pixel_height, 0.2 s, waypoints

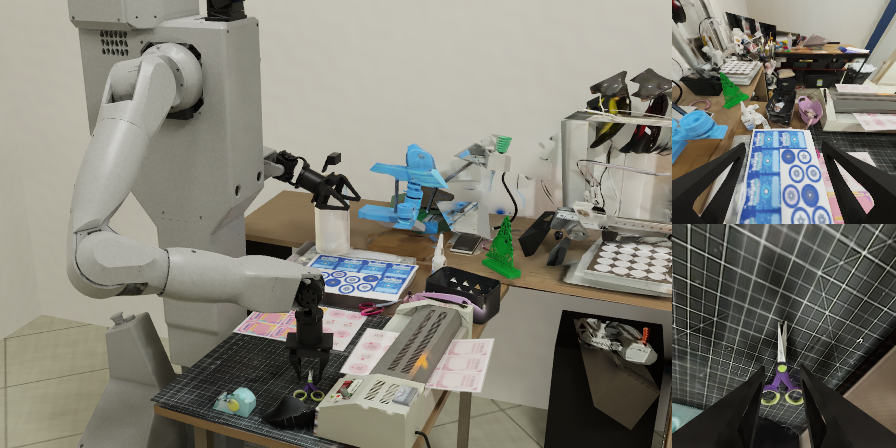R -57 911 1519, 0 100 0, 100 0 -3, 41. L 40 669 2002, 86 37 -34, -36 -1 -93, 89. Camera 933, 0 34 94, 100 0 0

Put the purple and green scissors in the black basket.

R310378014500500500499 L351202264500500500499
